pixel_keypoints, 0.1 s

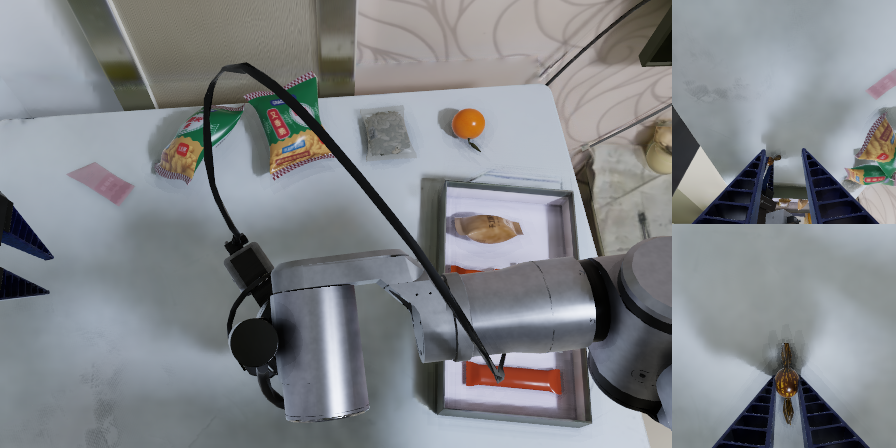R -62 133 767, -22 11 97, 81 -52 25, 22. L -309 51 654, 26 39 88, -8 -90 42, 38. Camera 768, 0 -42 -91

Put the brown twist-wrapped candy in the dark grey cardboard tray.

R466670500439671502460650498 L127508500210535500203612500
